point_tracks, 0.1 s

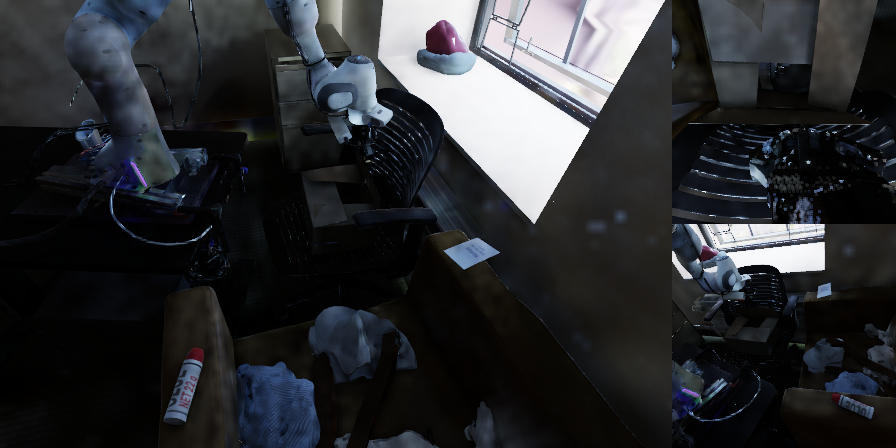R 105 -204 1207, 13 71 69, -21 -66 72, 0. Camera 868, 0 -73 -68
0: (364.3, 132.1, 1.124)
1: (367.9, 165.2, 1.200)
2: (366.2, 162.0, 1.214)

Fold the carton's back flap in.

0: (356.1, 135.6, 1.128)
1: (360.3, 168.4, 1.204)
2: (358.8, 165.2, 1.218)
